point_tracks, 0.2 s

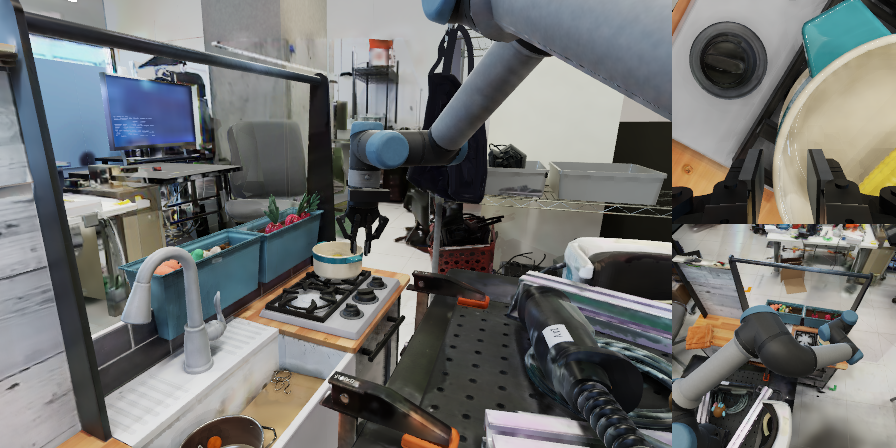R 61 59 965, -4 97 24, -99 -1 -12, 22. Camera 502, 0 -97 -25
0: (363.1, 200.2, 0.937)
1: (368.7, 247.9, 0.968)
2: (352.1, 247.8, 0.963)

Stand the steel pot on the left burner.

0: (363.4, 199.7, 0.937)
1: (368.7, 247.4, 0.968)
2: (352.0, 247.3, 0.963)
